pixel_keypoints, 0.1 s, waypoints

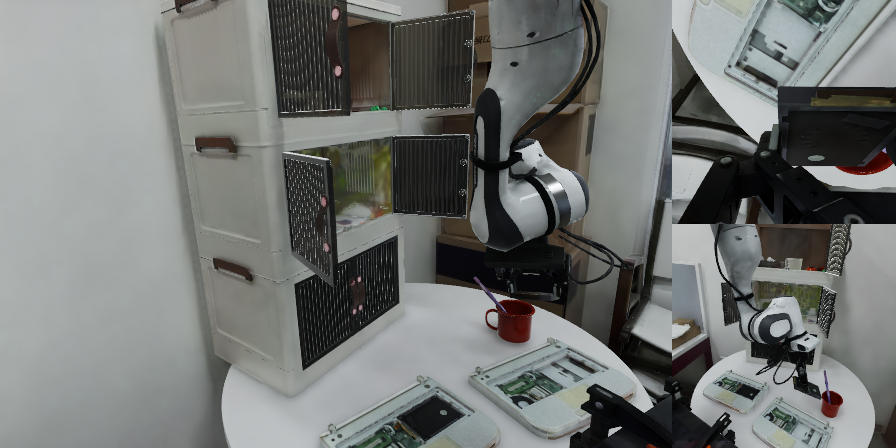R 421 148 857, 34 83 43, -81 2 59, 74. Camera 580, -6 -96 -26

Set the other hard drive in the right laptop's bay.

R699566502720633517694624497
